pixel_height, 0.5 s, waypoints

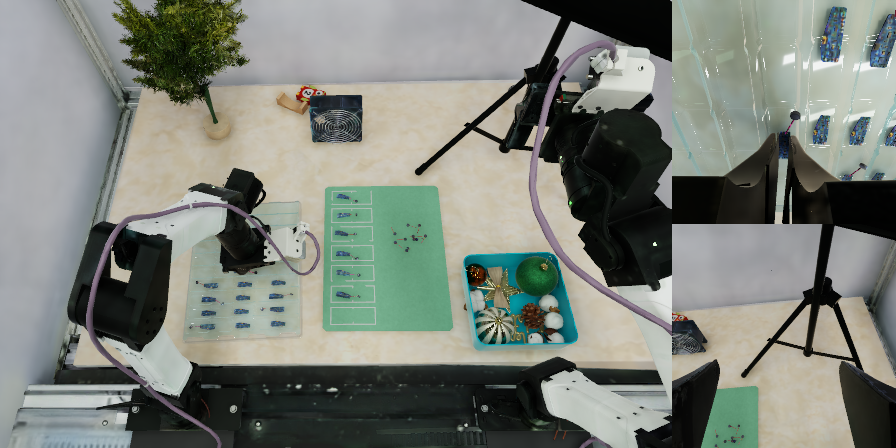R 282 535 469, 7 11 99, 100 4 -8, 86. L -205 936 424, 20 98 -1, 3 -1 -100, 9. Camera 959, -2 87 49, 100 2 0

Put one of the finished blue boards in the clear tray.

R555110425 L245268019501500500495
